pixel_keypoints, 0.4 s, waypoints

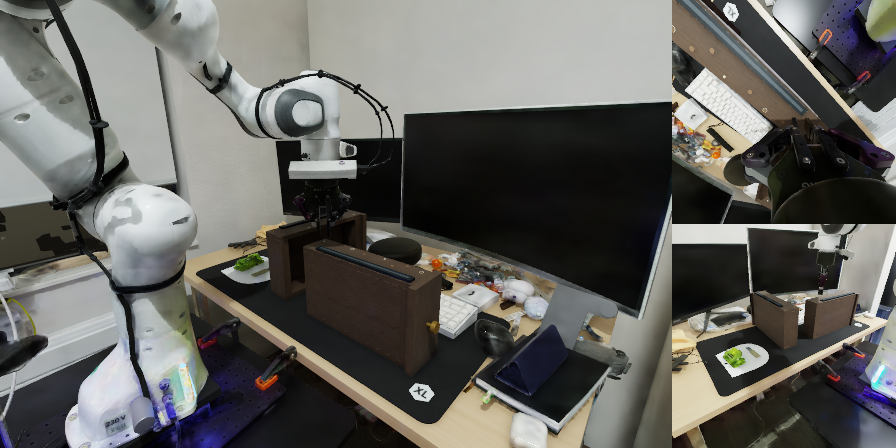R -29 17 805, 1 95 32, -100 0 3, 20. Camera 488, -3 -96 -29

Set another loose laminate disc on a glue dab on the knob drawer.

R521444454531520452511522453
